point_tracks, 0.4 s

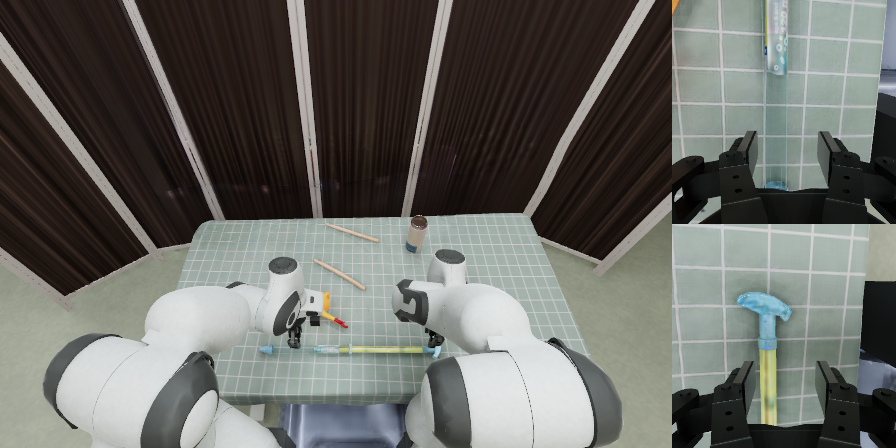R 281 333 1047, 3 78 62, -1 62 -78, 42. L -116 338 1059, 3 74 68, -1 68 -74, 42. Camera 1147, -3 -63 -77
0: (436.8, 310.6, 0.973)
1: (428.6, 327.2, 1.071)
2: (432.8, 345.4, 1.023)
10: (293.0, 314.0, 0.978)
11: (296.5, 346.2, 1.036)
12: (298.4, 327.3, 1.082)

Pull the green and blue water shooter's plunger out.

done
